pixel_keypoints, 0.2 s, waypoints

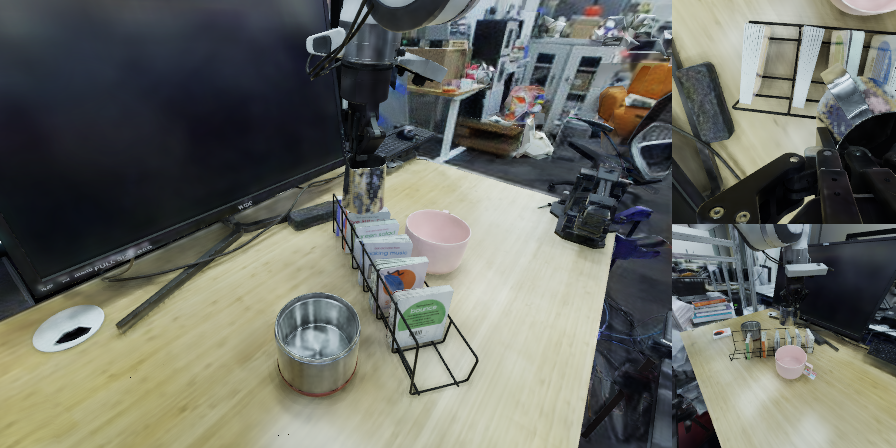R 38 -105 575, -4 81 59, 33 57 -75, 4. Camera 432, 3 -84 -54

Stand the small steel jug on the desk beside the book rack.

R504315479497418475502425484
